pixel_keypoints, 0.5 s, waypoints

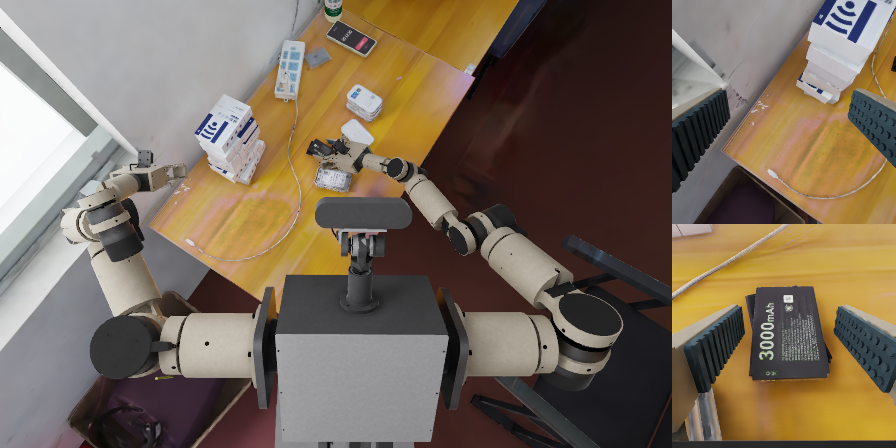R -42 -235 1322, -65 -29 70, 60 -76 24, 61. L -407 -136 1006, -2 -30 95, 100 -2 1, 76. Camera 1215, 1 -30 -95

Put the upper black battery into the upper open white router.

R512398501480399501493378499
